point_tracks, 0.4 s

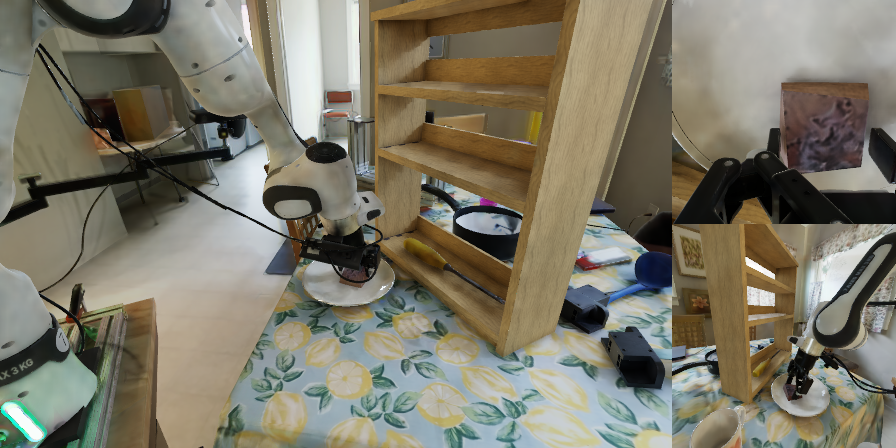R 46 113 834, 19 70 69, -90 -15 40, 64. Camera 490, -5 -90 -43
0: (346.6, 236.9, 0.751)
1: (371.3, 273.8, 0.817)
2: (339.4, 266.9, 0.850)

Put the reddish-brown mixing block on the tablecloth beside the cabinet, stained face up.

0: (347.1, 237.2, 0.751)
1: (370.9, 273.8, 0.818)
2: (340.7, 267.3, 0.850)
